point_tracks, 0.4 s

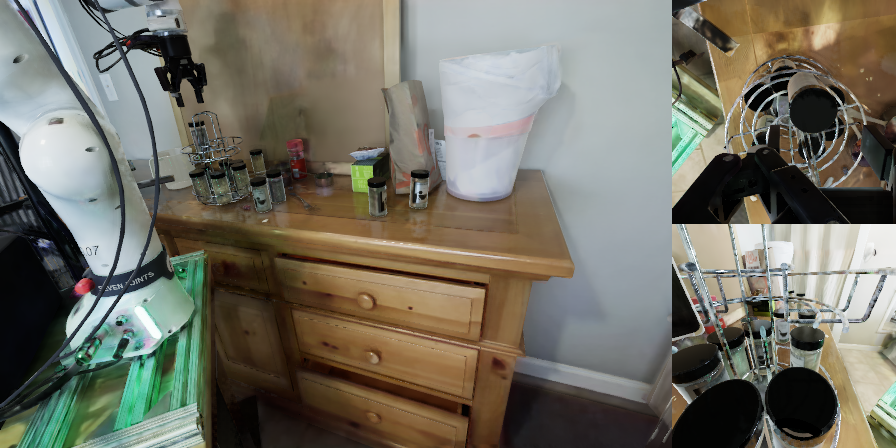R -415 -347 930, 11 88 45, 51 -44 74, 61. Camera 357, -10 -89 -45
0: (176.8, 55.3, 0.876)
1: (178.4, 104.8, 0.900)
2: (202.3, 100.1, 0.960)

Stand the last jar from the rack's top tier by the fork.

0: (176.7, 56.2, 0.877)
1: (178.0, 105.6, 0.901)
2: (201.8, 100.9, 0.961)
